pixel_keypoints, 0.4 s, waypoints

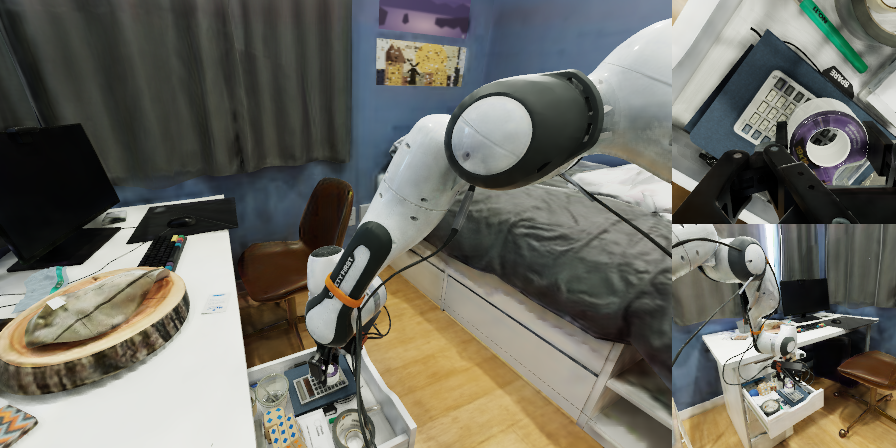R -17 378 728, 2 94 35, -48 32 -82, 52. Camera 478, -2 -92 -39

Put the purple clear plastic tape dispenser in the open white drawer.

R489677532494721514488737560
